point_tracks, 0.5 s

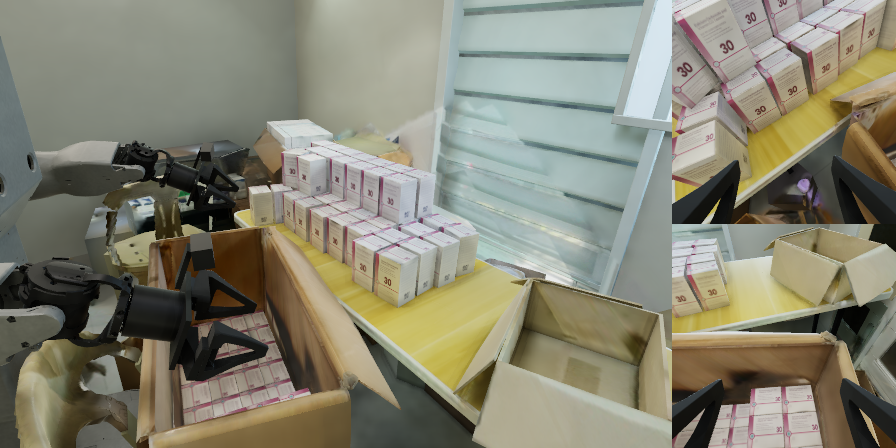R -106 129 516, 87 24 43, 32 41 -86, 89. L -249 -68 983, 88 33 34, 7 62 -78, 68. Camera 457, 0 -91 -40
0: (150.1, 313.1, 0.464)
1: (246.2, 302.2, 0.563)
2: (258.5, 356.6, 0.469)
10: (181.5, 177.3, 0.942)
11: (229.7, 206.6, 0.949)
12: (234.4, 185.5, 1.017)

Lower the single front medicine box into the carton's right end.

0: (83.1, 323.4, 0.352)
1: (202.3, 307.5, 0.466)
2: (231.0, 367.8, 0.380)
10: (206.2, 137.5, 1.032)
11: (231.3, 178.6, 1.010)
12: (251.5, 163.6, 1.077)
